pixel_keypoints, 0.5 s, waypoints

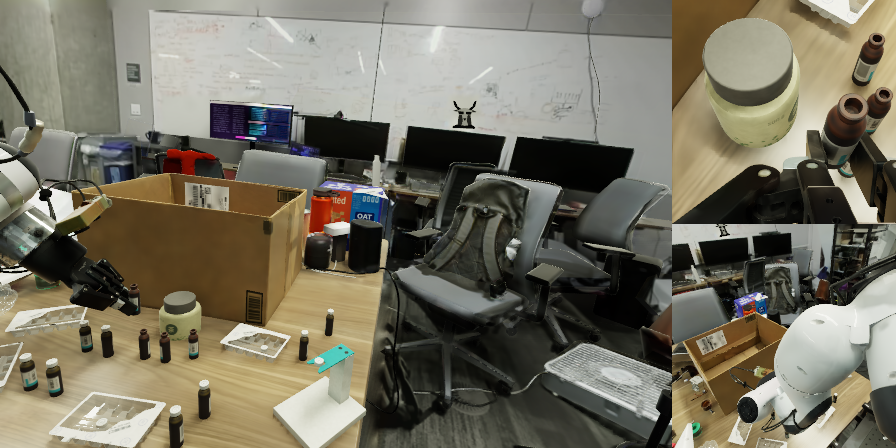R -385 149 621, 58 67 47, 36 30 -88, 17. Camera 449, 9 -96 -27

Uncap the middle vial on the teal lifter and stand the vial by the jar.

R244571600300613596301620625
